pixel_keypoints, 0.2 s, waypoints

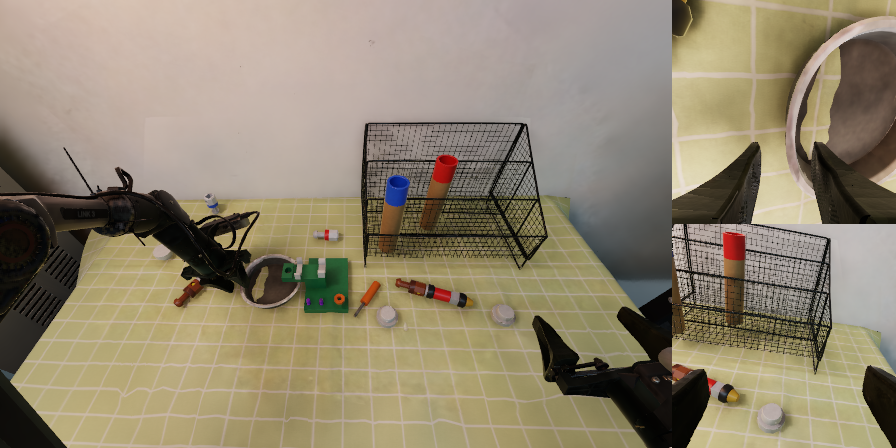R 325 130 372, 1 -55 83, 98 -14 -11, 100. L -207 124 594, 36 65 67, 93 -28 -23, 31. Camera 548, -2 -69 -73

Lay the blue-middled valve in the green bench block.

R836805500 L336526457387579471361576484
